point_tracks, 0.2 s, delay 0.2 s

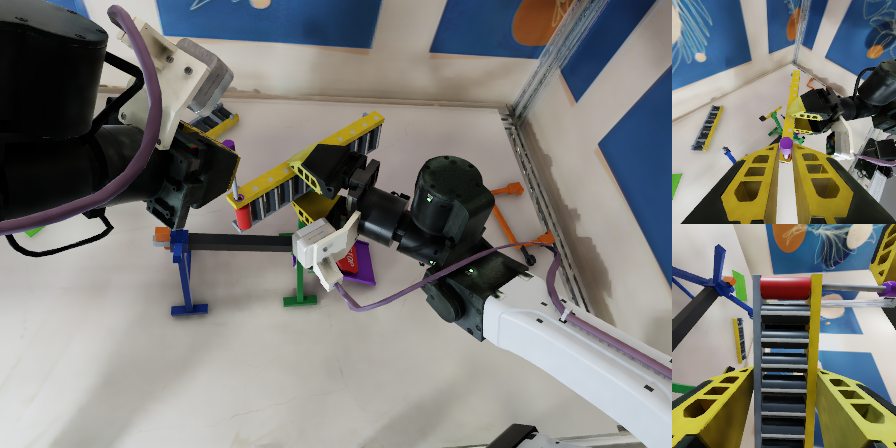R -47 -54 531, -88 -40 24, 5 -60 -80, 54. L -107 -64 416, 50 -20 84, 78 52 -34, 10. Camera 699, 12 -53 -84
0: (388.0, 219.1, 0.502)
1: (297.8, 199.3, 0.560)
2: (296.6, 157.6, 0.501)
10: (102.7, 167.8, 0.314)
11: (234.1, 164.1, 0.411)
12: (211.9, 149.1, 0.421)

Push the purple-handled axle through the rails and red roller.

0: (387.9, 218.8, 0.501)
1: (297.0, 195.9, 0.554)
2: (296.2, 161.2, 0.505)
10: (97.8, 164.0, 0.308)
11: (230.0, 153.0, 0.403)
12: (214.9, 143.0, 0.410)
